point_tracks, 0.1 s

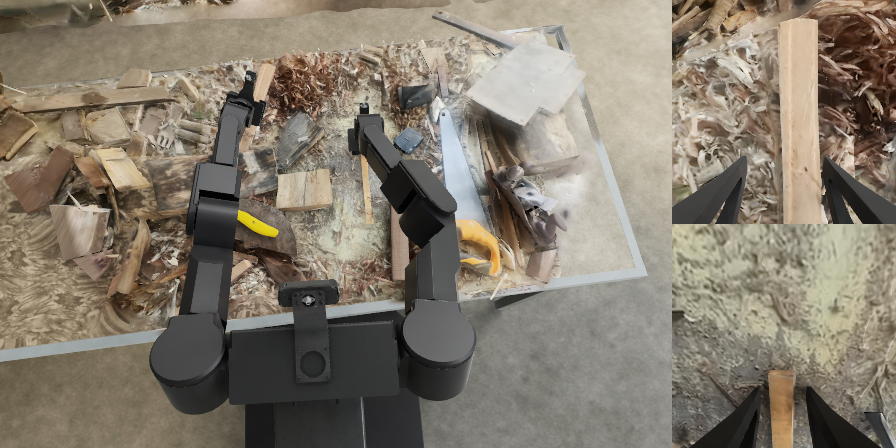R 83 -214 1401, -1 24 97, 100 -5 3, 35. L -249 -348 1381, 4 -42 91, 96 28 9, 58. Camera 1292, -1 -29 -96
0: (367.4, 133.7, 1.284)
1: (354.9, 151.6, 1.400)
2: (373.6, 150.7, 1.401)
10: (240.8, 112.4, 1.272)
11: (263.0, 108.0, 1.384)
12: (236.9, 99.8, 1.377)

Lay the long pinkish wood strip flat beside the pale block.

0: (366.4, 134.2, 1.285)
1: (353.8, 152.0, 1.401)
2: (373.6, 151.1, 1.402)
10: (240.8, 112.4, 1.272)
11: (263.1, 108.0, 1.384)
12: (236.8, 99.8, 1.377)
